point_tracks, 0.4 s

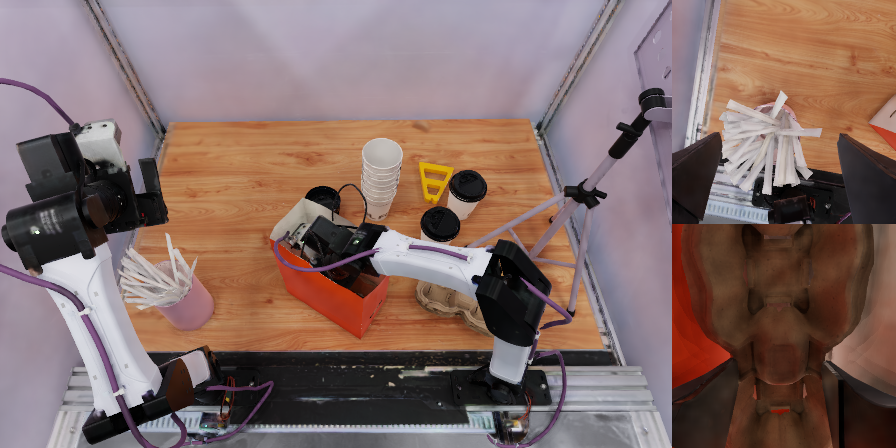R 1 133 934, -31 28 91, 56 -72 41, 59. L -332 -21 694, -11 -24 96, 98 -16 8, 85. Camera 945, -2 -52 -85
0: (355.0, 274.3, 0.825)
1: (326.2, 297.8, 0.918)
2: (346.0, 270.2, 0.951)
10: (104.4, 229.2, 0.578)
11: (167.1, 206.1, 0.698)
12: (102.2, 216.0, 0.690)

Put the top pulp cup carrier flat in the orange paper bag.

0: (351.3, 280.5, 0.842)
1: (326.0, 298.7, 0.939)
2: (340.0, 279.5, 0.962)
10: (104.4, 229.1, 0.578)
11: (167.1, 205.9, 0.698)
12: (102.1, 215.8, 0.690)
